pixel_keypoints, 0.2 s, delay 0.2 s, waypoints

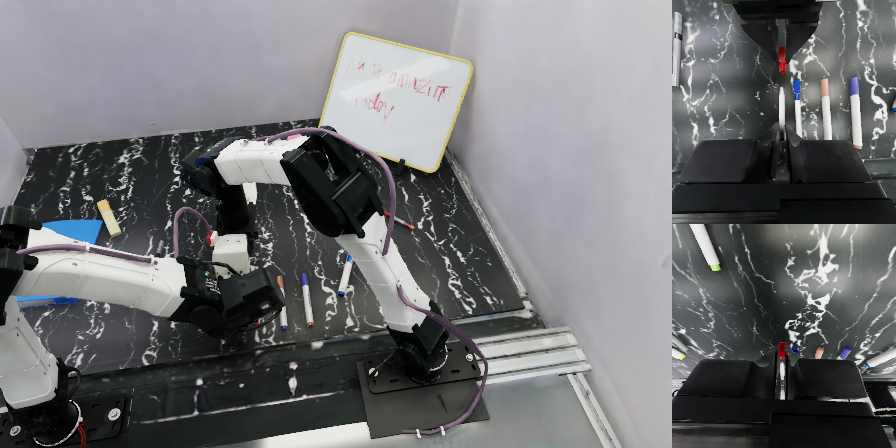R -194 70 914, 0 60 80, 100 -8 6, 10. L -184 153 834, -9 -12 99, 99 -6 8, 8. Camera 765, 0 -67 -75

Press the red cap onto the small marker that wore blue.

R396497500402550500412549499 L394654499409619499399621500
